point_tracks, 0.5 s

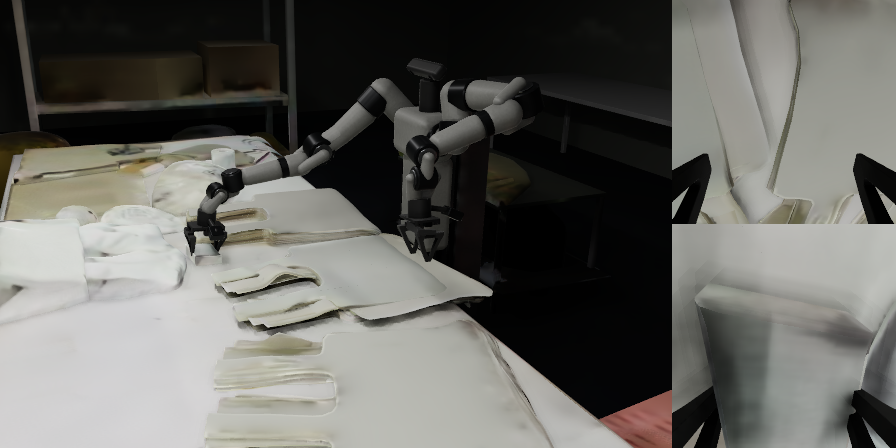R -405 86 2089, -12 95 28, -87 3 -49, 71. L 205 70 1655, 4 98 18, 28 17 -94, 89. Camera 820, 0 -94 -34
0: (206.8, 214.7, 2.055)
1: (218.4, 251.3, 2.111)
2: (189.7, 252.9, 2.066)
10: (419.3, 204.2, 1.633)
11: (429.6, 257.7, 1.603)
12: (411.6, 248.4, 1.707)

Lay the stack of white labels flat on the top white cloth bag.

0: (207.6, 211.5, 2.051)
1: (217.8, 248.3, 2.104)
2: (191.8, 249.6, 2.065)
10: (419.3, 204.2, 1.633)
11: (429.6, 257.7, 1.603)
12: (411.5, 248.4, 1.707)
